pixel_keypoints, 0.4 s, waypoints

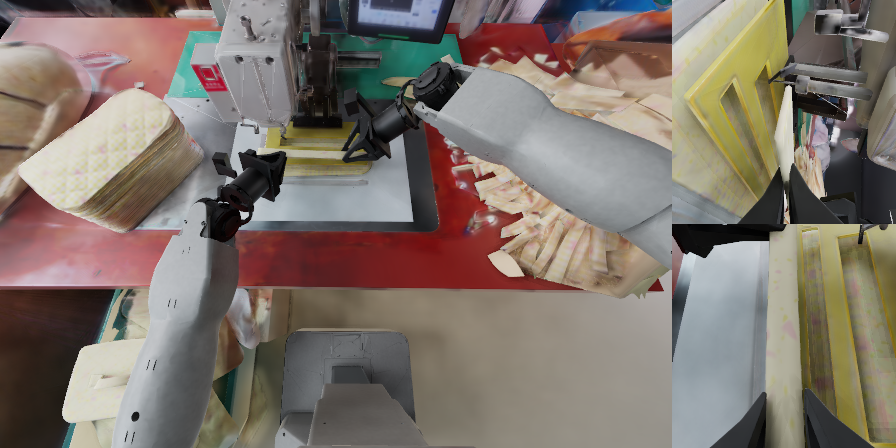R 26 -159 539, -73 35 59, 1 -85 52, 23. L -123 -153 533, 42 -70 58, 8 -60 -79, 3. Camera 516, 0 -35 -94

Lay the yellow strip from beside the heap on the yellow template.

R555346529511401530511384522 L415442534448392537448401526
